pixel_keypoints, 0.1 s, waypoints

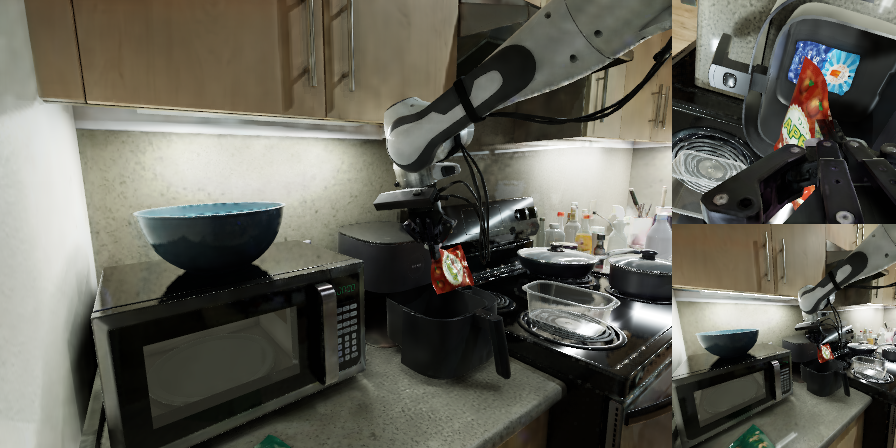R 232 69 764, 29 93 24, -71 4 70, 3. Camera 468, -3 -99 -15

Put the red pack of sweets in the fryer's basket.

R587504534601573536595572529
